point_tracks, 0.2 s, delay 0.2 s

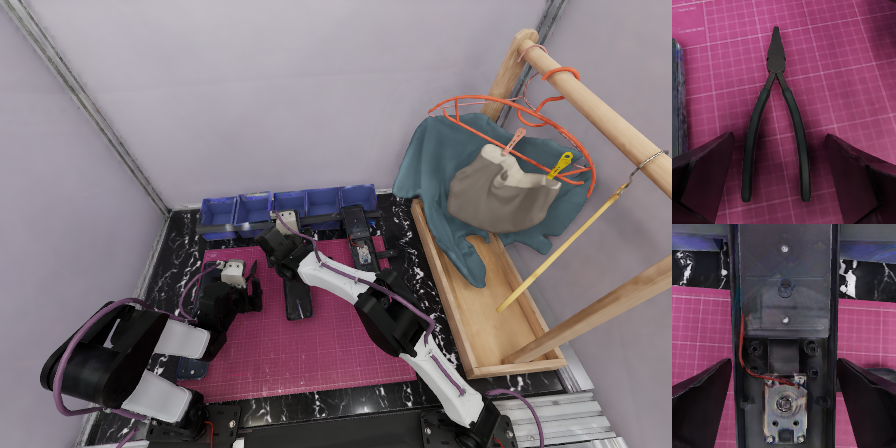R -134 84 894, -11 -26 96, 98 -17 6, 86. L -265 196 866, 9 -40 91, 100 6 -7, 78. Camera 817, -2 -62 -78
0: (290.8, 266.8, 0.779)
1: (275.2, 254.4, 0.891)
2: (309.6, 248.4, 0.897)
10: (230.0, 317.8, 0.756)
11: (263.0, 291.2, 0.863)
12: (230.9, 288.7, 0.869)

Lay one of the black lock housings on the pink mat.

0: (291.0, 267.1, 0.779)
1: (282.2, 253.4, 0.893)
2: (303.4, 249.7, 0.897)
10: (230.0, 318.1, 0.757)
11: (256.3, 291.2, 0.865)
12: (237.8, 289.8, 0.869)
